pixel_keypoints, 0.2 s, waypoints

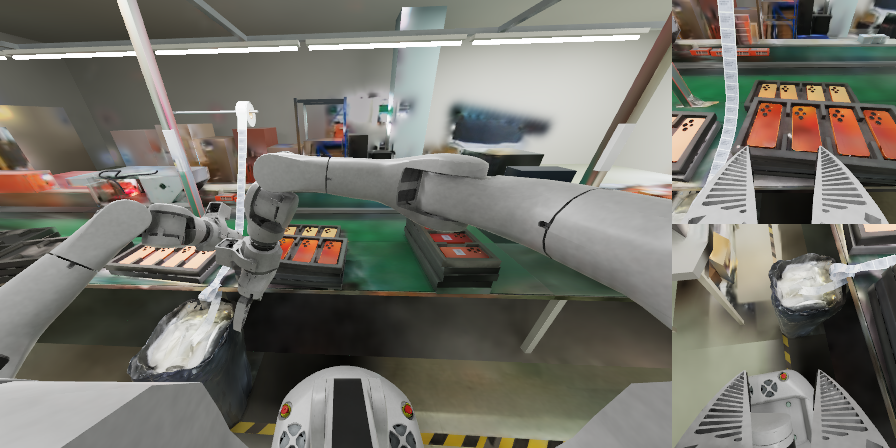R -234 233 552, -33 81 48, 17 -45 88, 88. L -332 68 751, 5 20 98, 100 1 -5, 88. Base. Camera 654, -1 -89 -46

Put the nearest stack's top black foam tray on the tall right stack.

R420584500401658493424604506 L392521500425528500395527500 B510499500
